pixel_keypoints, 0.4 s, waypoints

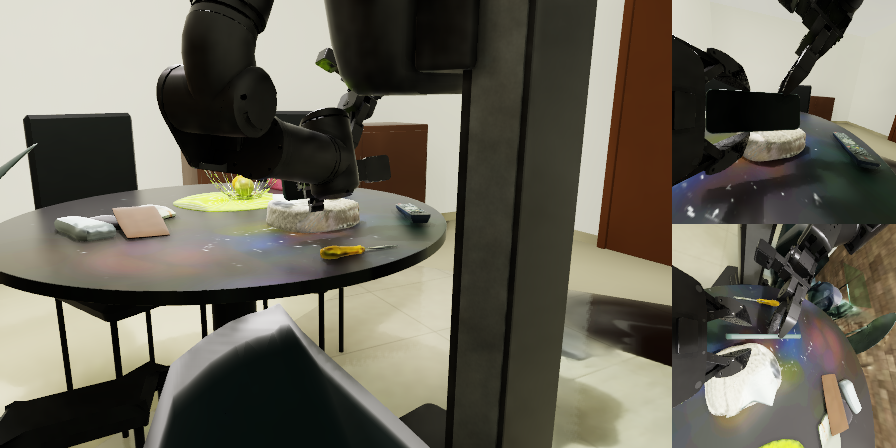R -2 -145 1184, -35 91 -22, -52 1 85, 45. L -58 -95 1151, -15 -3 99, 12 99 5, 78. Camera 296, 0 -97 -23

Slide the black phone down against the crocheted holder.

R516338499506405501492409496 L481430500477464500472406500
